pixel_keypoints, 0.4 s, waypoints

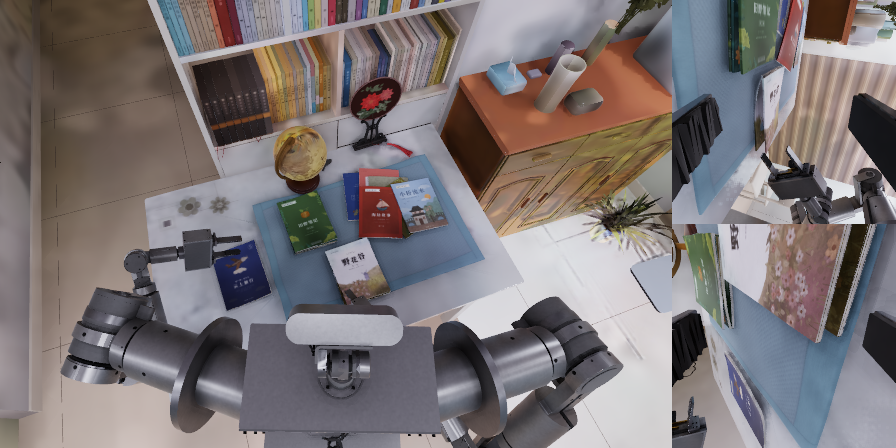R 53 263 1312, -37 -38 85, 23 85 48, 84. L -330 71 1309, 91 -11 40, 26 -61 -75, 68. Camera 1358, 2 -47 -88

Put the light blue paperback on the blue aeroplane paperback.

R537661473518604460522639476 L364539500402519497401544503
